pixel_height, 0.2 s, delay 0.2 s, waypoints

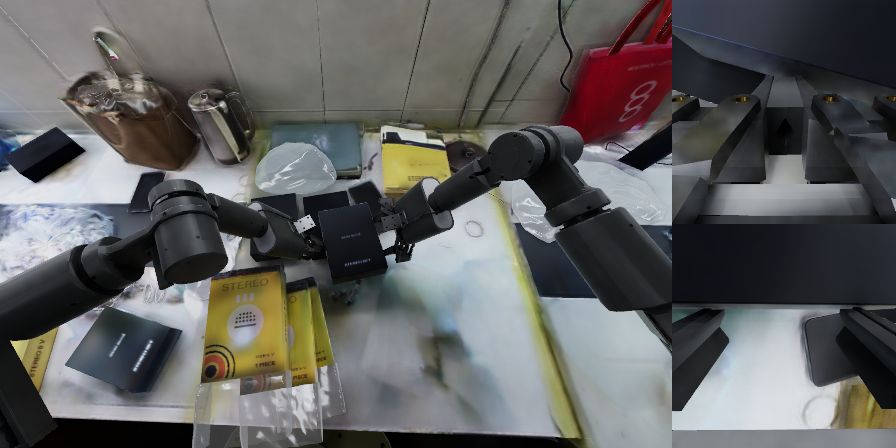R 94 554 274, -33 93 15, -20 -23 95, 69. L -60 547 251, 37 89 24, 48 4 -88, 0. Camera 635, -2 87 49, 100 3 0

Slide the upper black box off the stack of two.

R384241080505500501502 L321250087500500501500
